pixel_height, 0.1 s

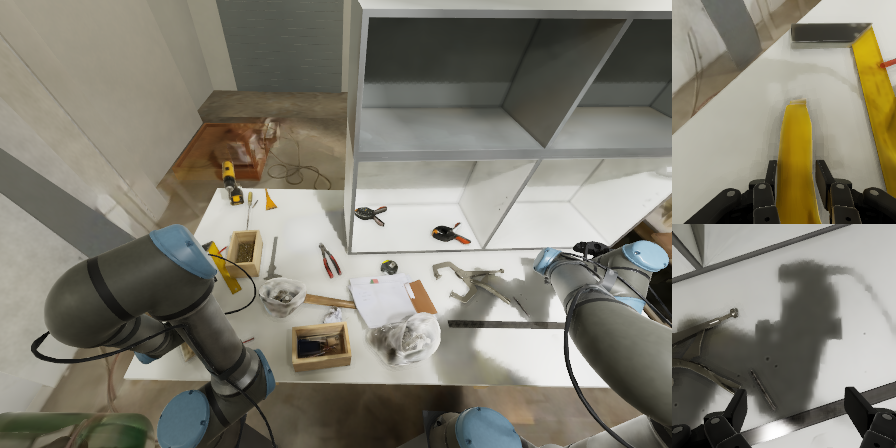R 770 806 489, 10 94 32, 96 0 -28, 87. L -513 934 542, -34 83 45, 79 0 61, 38. Camera 966, 1 73 69, 100 -1 0

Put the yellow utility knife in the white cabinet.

R560285160500500500499 L198286049500500500462
